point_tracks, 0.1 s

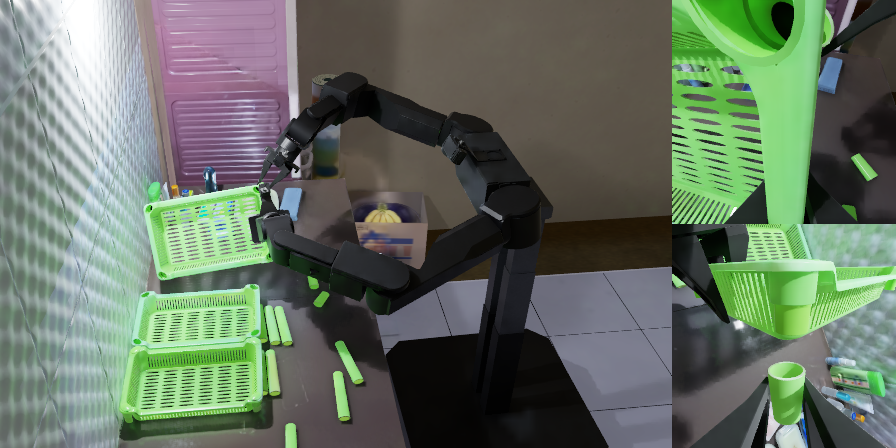R -187 -101 1843, -58 81 11, -82 -57 -7, 24. L -181 -1 1812, -25 -7 96, 95 -19 24, 12. Base. Camera 1223, 0 -83 -56
0: (290.4, 147.6, 1.829)
1: (271.0, 190.3, 1.844)
2: (257.0, 180.5, 1.841)
10: (273.4, 227.3, 1.696)
11: (271.6, 222.4, 1.816)
12: (259.3, 224.9, 1.808)
base: (0.000, 0.000, 0.000)

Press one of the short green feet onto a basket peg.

0: (288.2, 148.1, 1.825)
1: (265.4, 188.4, 1.839)
2: (259.1, 184.0, 1.838)
10: (273.3, 227.2, 1.697)
11: (269.3, 222.8, 1.815)
12: (261.7, 224.3, 1.810)
